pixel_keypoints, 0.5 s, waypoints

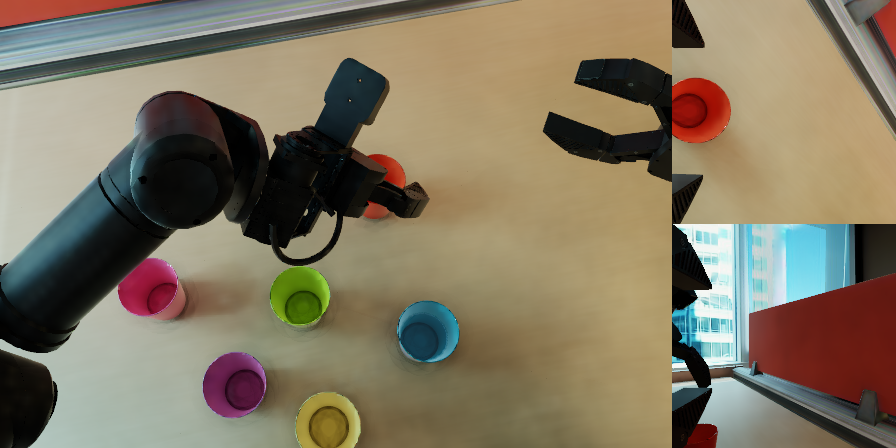R 242 -139 610, -92 -36 14, 0 36 93, 90. L 53 -72 710, 34 -15 93, 82 54 -21, 108. Camera 771, 0 -36 -93

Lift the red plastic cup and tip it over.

R828366500740262496701352503 L517442595582467582506396579
